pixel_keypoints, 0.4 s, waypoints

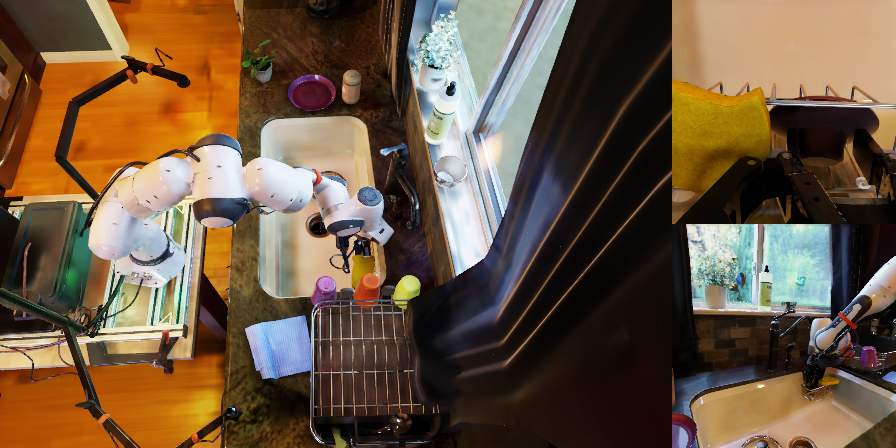R 96 79 1491, 1 45 89, -7 -89 45, 45. Camera 1284, 2 -46 -89

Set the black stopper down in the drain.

R531514506531546507530525504
